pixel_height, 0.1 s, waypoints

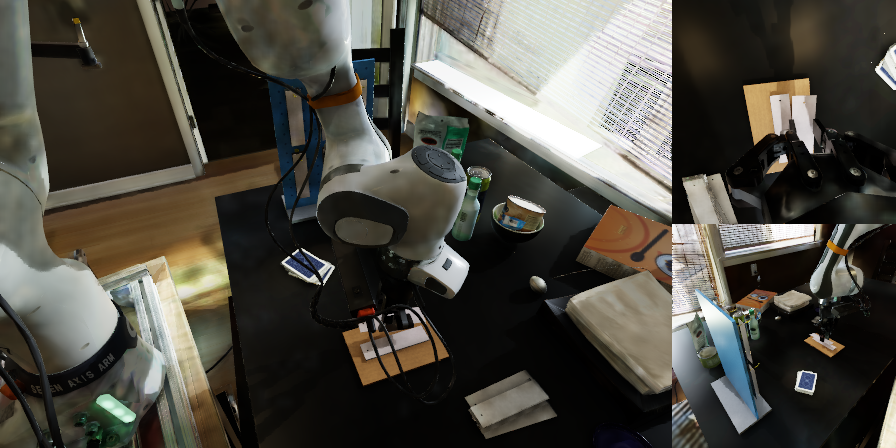R 70 565 397, -13 99 8, -22 -11 97, 30. Camera 626, -2 65 76, 100 2 0

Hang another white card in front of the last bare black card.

R380281092515527532470
